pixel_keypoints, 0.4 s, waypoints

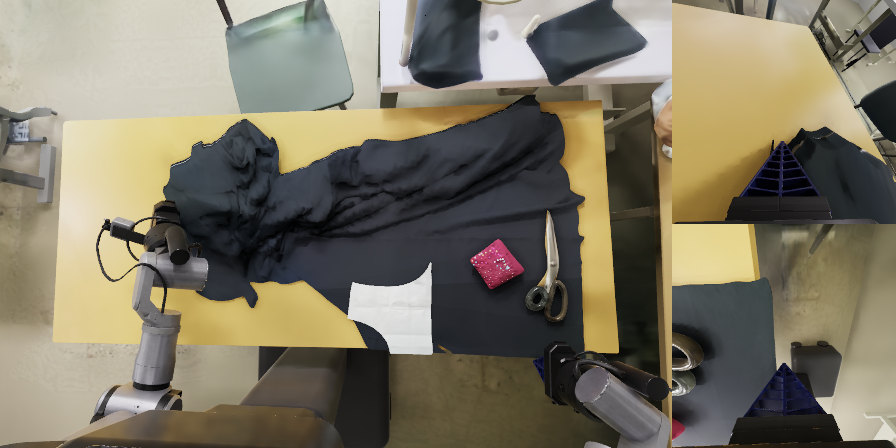R 459 316 924, 9 7 99, 0 100 -7, 0. L -434 -39 1010, -44 -48 76, 33 -87 -36, 0. Camera 986, -9 -7 -99

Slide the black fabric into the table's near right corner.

R739729496712698497712711497 L349519501344479502341489502
